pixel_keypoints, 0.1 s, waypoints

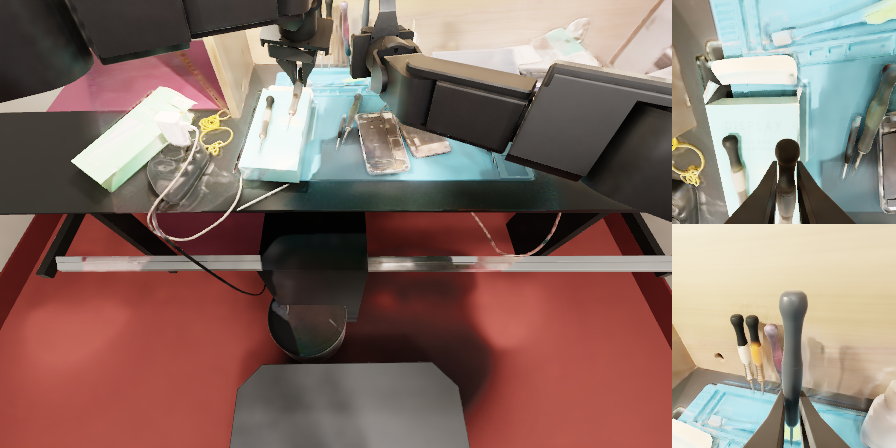R 53 -342 545, -25 -74 62, 97 -19 16, 10. L -63 -255 525, -7 39 92, 99 13 1, 14. Base. Camera 419, -1 -50 -86

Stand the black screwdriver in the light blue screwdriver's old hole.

R544260550518221541528219538 L456190517464300504453297504 B500500500
